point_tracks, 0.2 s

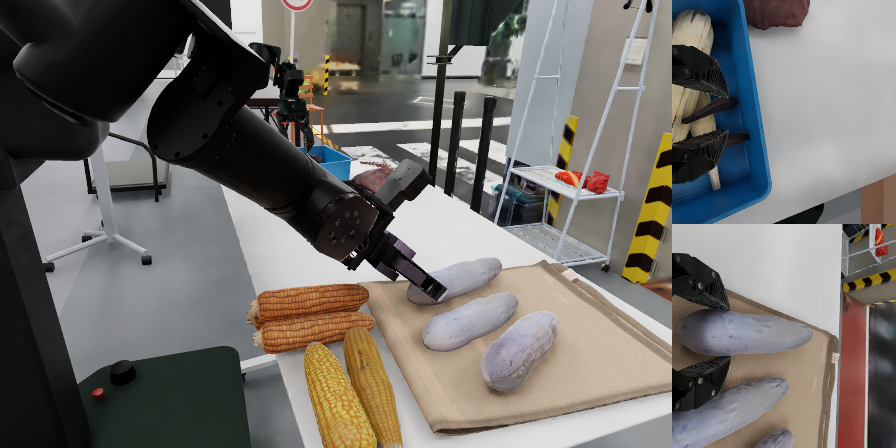R 163 106 761, 66 47 59, 44 39 -81, 53. L -109 -200 1313, 16 97 -18, -96 11 -26, 39. Camera 426, 0 -92 -40
0: (391.3, 256.6, 0.690)
1: (419.9, 276.4, 0.790)
2: (446.7, 298.3, 0.731)
10: (292.9, 117.2, 1.335)
11: (288.7, 156.1, 1.305)
12: (308.5, 154.7, 1.321)

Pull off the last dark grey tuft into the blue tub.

0: (390.2, 262.1, 0.692)
1: (416.0, 278.6, 0.800)
2: (448.8, 306.1, 0.727)
10: (292.6, 117.3, 1.335)
11: (288.0, 156.2, 1.305)
12: (308.8, 154.8, 1.321)
